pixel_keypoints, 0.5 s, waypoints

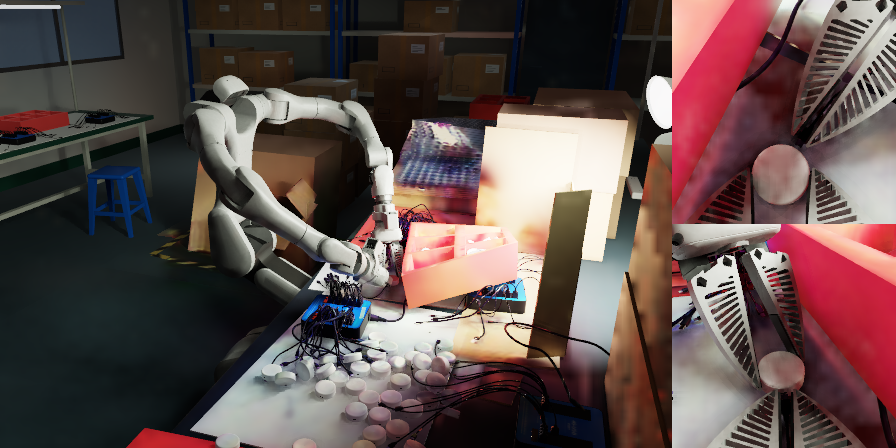R 162 187 1894, 41 29 87, 87 17 -47, 9. L 179 172 1946, 8 99 -11, -98 6 -17, 47. Camera 845, 0 -94 -34

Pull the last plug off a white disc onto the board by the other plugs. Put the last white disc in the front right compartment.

R533566492541578492547580495 L544501485546556486553555484
